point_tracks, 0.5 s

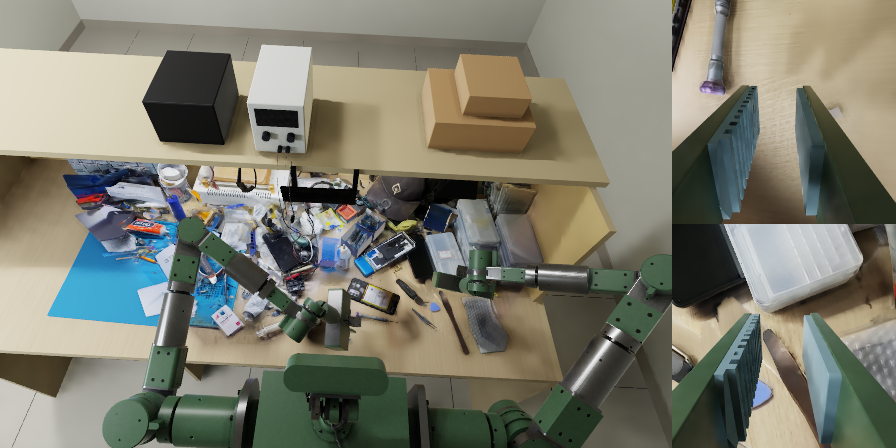R 356 182 1212, 7 12 99, 98 20 -9, 21. L 46 304 1178, 34 39 85, -6 92 -40, 19. Camera 1195, 3 -56 -83
0: (462.7, 285.2, 1.093)
1: (446.2, 282.4, 1.214)
2: (459.8, 285.3, 1.210)
10: (337.5, 319.2, 1.075)
11: (351.1, 333.7, 1.170)
12: (351.7, 320.4, 1.185)

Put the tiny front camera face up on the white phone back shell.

0: (462.7, 285.2, 1.093)
1: (446.4, 282.5, 1.213)
2: (459.6, 285.3, 1.210)
10: (350.0, 314.7, 1.081)
11: (356.3, 332.9, 1.174)
12: (351.5, 321.3, 1.193)
